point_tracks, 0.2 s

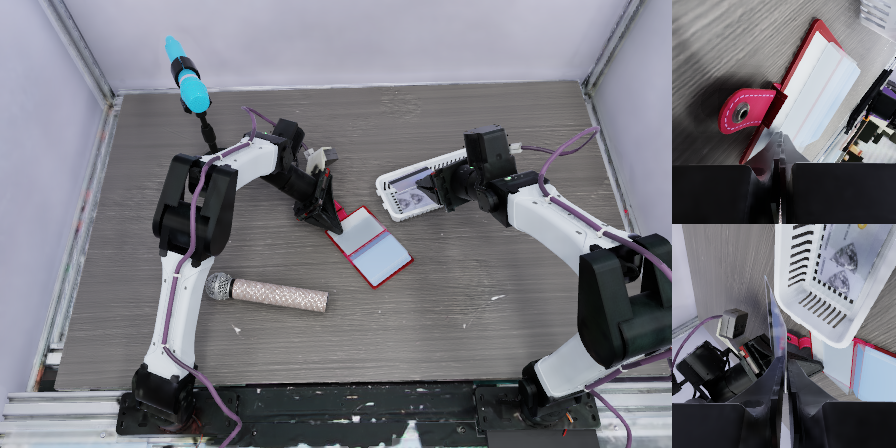R 167 -77 994, -27 -19 94, 33 90 28, 1. L 3 4 1080, 76 47 45, 62 -32 -71, 0. Camera 960, -2 -49 -87
0: (456.3, 191.4, 0.881)
1: (423.5, 177.6, 0.991)
2: (426.7, 188.2, 0.997)
10: (290.6, 197.0, 1.026)
11: (340.8, 224.5, 1.073)
12: (334.7, 227.7, 1.087)

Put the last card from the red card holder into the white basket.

0: (461.7, 181.4, 0.894)
1: (431.1, 175.5, 1.009)
2: (434.1, 185.4, 1.012)
10: (289.1, 187.9, 0.998)
11: (341.4, 215.7, 1.044)
12: (335.3, 219.0, 1.059)
